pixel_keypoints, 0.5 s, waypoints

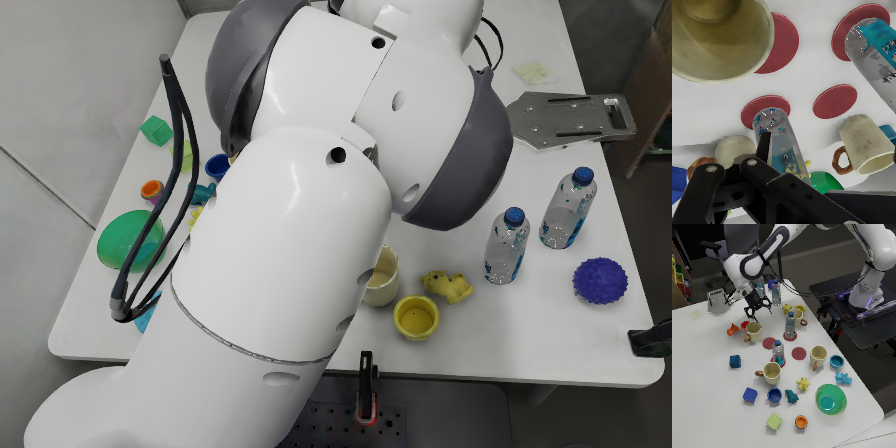R 41 -154 884, -35 68 64, -9 66 -75, 88. Camera 856, -17 -54 -83

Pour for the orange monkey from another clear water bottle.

R574287471574363469563400473
